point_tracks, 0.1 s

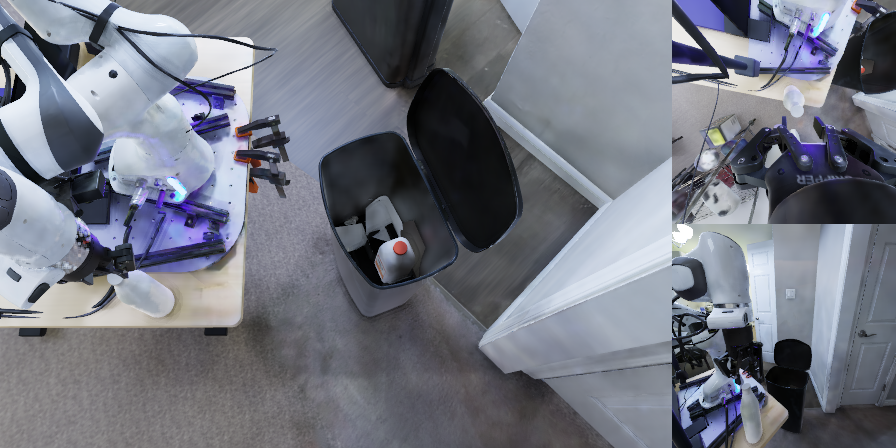R -364 80 918, 0 31 95, 98 -17 6, 51. Camera 1206, 0 -30 -96
0: (74.1, 254.7, 0.803)
1: (83.8, 278.1, 0.915)
2: (128.7, 270.4, 0.920)

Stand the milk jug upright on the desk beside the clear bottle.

0: (74.4, 254.1, 0.800)
1: (84.3, 277.3, 0.913)
2: (129.5, 269.3, 0.917)
